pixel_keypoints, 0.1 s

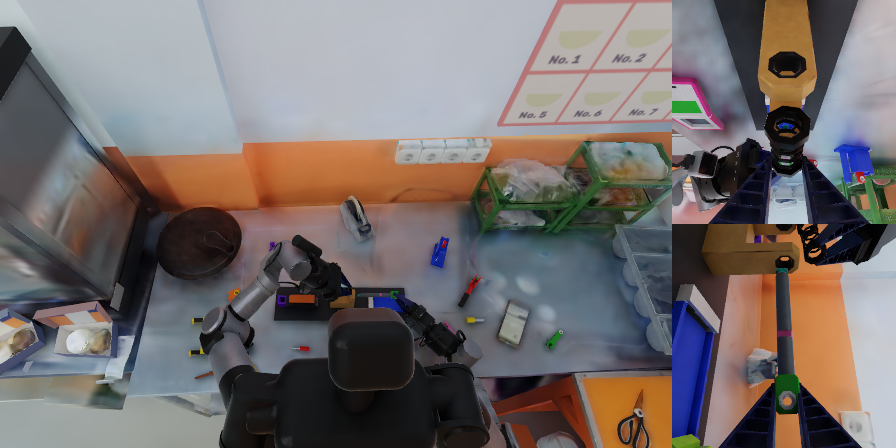R 200 246 1291, -73 -58 36, 0 -53 -85, 18. L 43 218 1257, 56 44 70, 1 -85 53, 26. Camera 1320, 1 -53 -85

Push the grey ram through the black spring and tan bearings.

R587643500558610494559606506 L492581502513595496513603507
